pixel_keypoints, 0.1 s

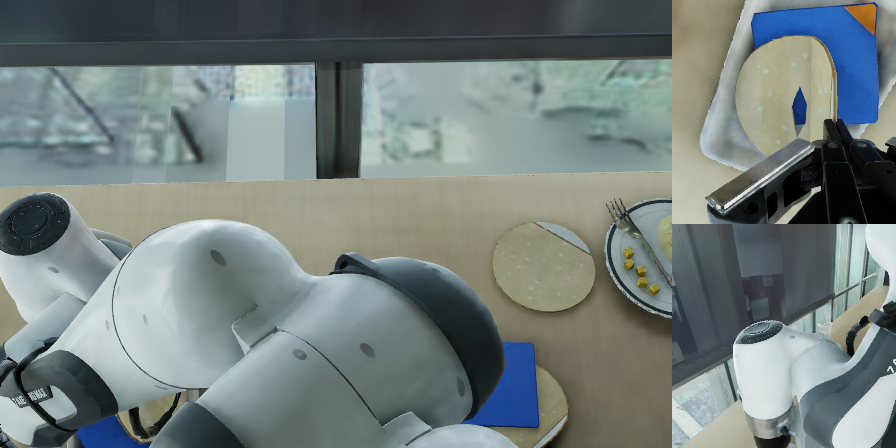R -262 178 1223, 0 53 85, -89 39 -25, 3. Camera 1211, 0 -53 -85

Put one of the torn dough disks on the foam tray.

R248665500277729499261741500
